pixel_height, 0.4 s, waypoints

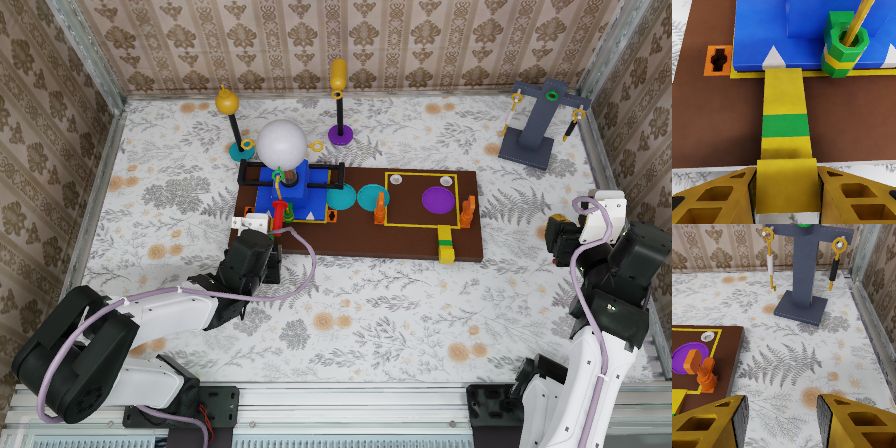R 368 742 425, 1 42 91, 100 1 -1, 35. L -171 908 464, 10 65 76, 100 -5 -8, 26. Camera 959, -2 87 50, 100 3 0

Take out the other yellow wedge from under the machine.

R571221217500500500501 L254256067499497503474
